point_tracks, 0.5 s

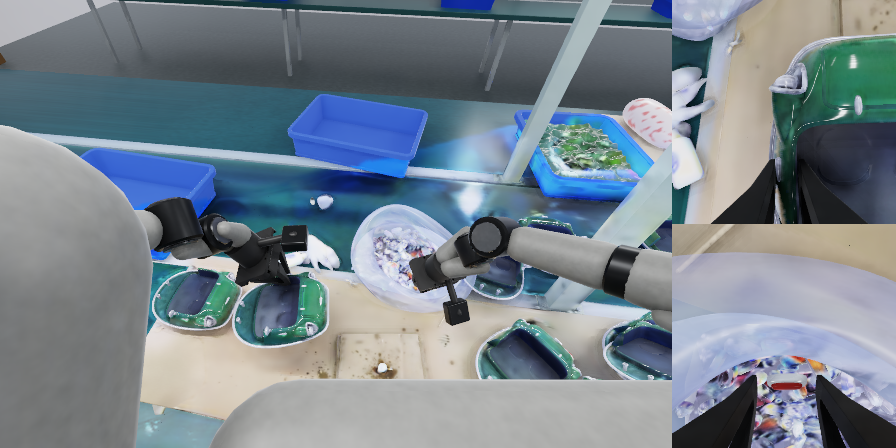R 197 124 747, -10 39 91, -96 22 -20, 37. L -99 104 640, 50 57 65, 1 75 -66, 14. Base. Camera 651, 0 -70 -72
0: (444.6, 264.4, 0.637)
1: (434.7, 276.2, 0.752)
2: (411.9, 282.5, 0.741)
10: (242.4, 244.9, 0.561)
11: (284.0, 285.8, 0.628)
12: (285.7, 270.6, 0.651)
base: (0.000, 0.000, 0.000)

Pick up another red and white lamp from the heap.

0: (444.1, 264.0, 0.639)
1: (426.5, 277.7, 0.751)
2: (418.5, 279.9, 0.747)
10: (242.4, 245.0, 0.561)
11: (284.3, 282.6, 0.633)
12: (285.3, 273.7, 0.646)
